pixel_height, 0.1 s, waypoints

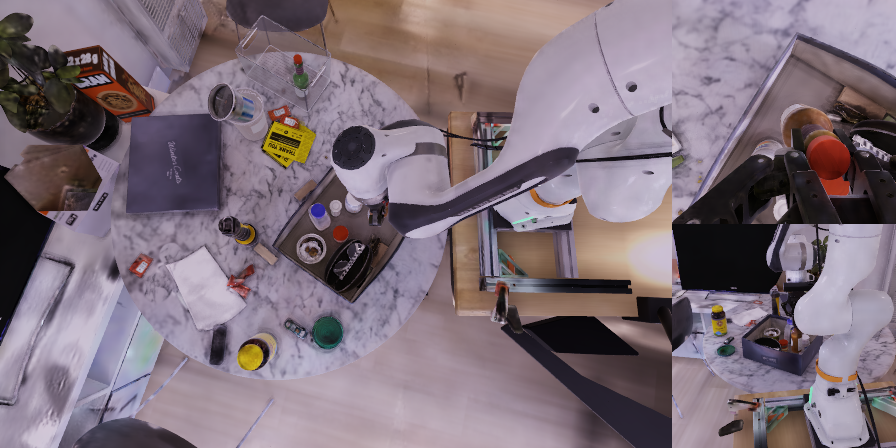R 114 784 189, 26 97 -2, -9 0 -100, 27. Camera 996, 0 98 18, 100 0 0

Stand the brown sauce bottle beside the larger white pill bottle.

R381208176500499500473
